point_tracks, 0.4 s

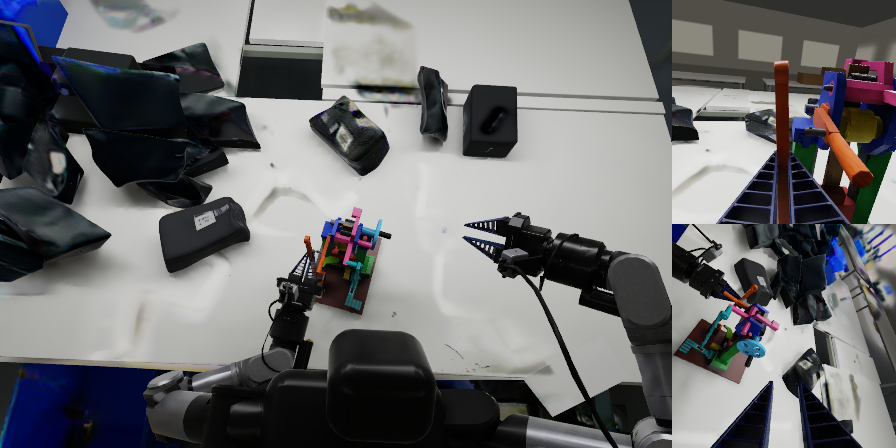R 268 16 846, -79 -21 57, 3 -95 -31, 25. L -69 81 1113, 25 -94 24, 96 20 -19, 11. Camera 1298, 2 -38 -93
0: (530.9, 246.6, 0.777)
1: (466.7, 242.5, 0.853)
2: (469.6, 221.6, 0.839)
10: (298.0, 298.5, 1.084)
11: (315.5, 255.6, 1.110)
12: (304.5, 253.0, 1.116)

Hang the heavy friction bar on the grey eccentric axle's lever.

0: (530.8, 246.7, 0.777)
1: (466.6, 242.6, 0.853)
2: (469.5, 221.5, 0.839)
10: (301.6, 299.8, 1.085)
11: (317.1, 256.3, 1.111)
12: (310.0, 254.7, 1.114)
